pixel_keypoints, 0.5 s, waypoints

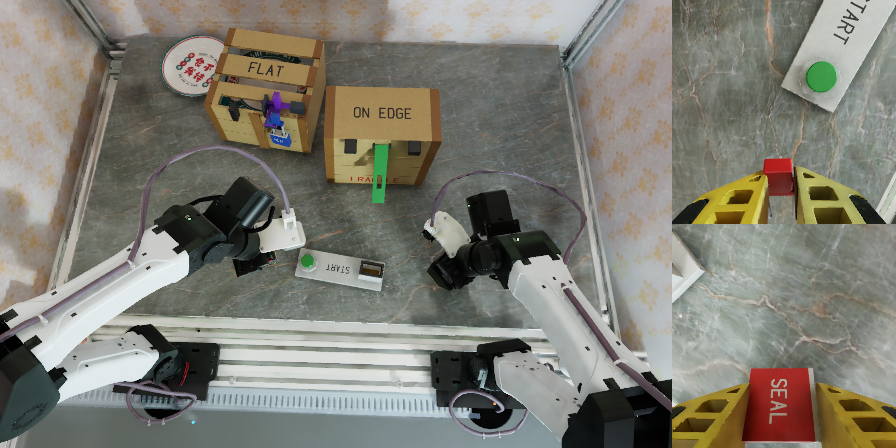R 211 80 802, -25 17 95, 75 -59 30, 39. L -130 46 782, 28 15 95, 31 92 -23, 15. Camera 844, -1 -32 -95

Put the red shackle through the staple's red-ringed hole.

R658539540603528523608517508 L406501516452512502446500501
